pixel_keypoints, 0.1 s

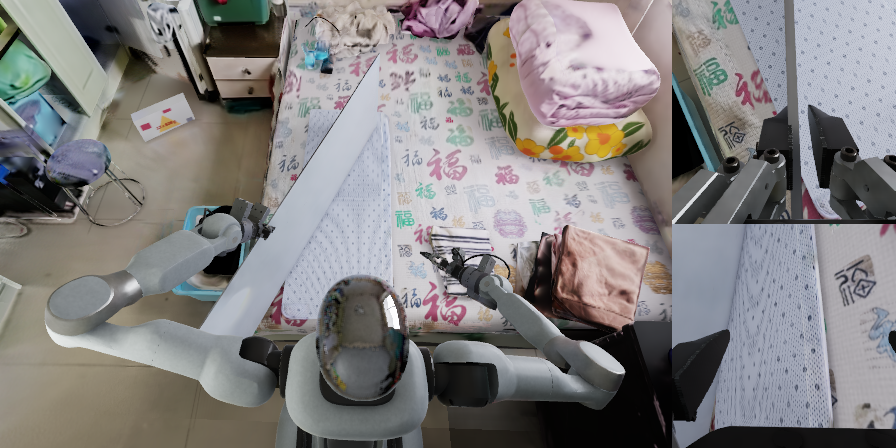R 341 127 1402, -54 -26 80, 66 46 59, 98. L -213 12 1240, 30 -3 95, 89 37 -27, 14. Camera 1620, -1 -49 -87

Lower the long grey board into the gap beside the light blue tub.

R615568500583542502597559498 L422502509445503507434497510
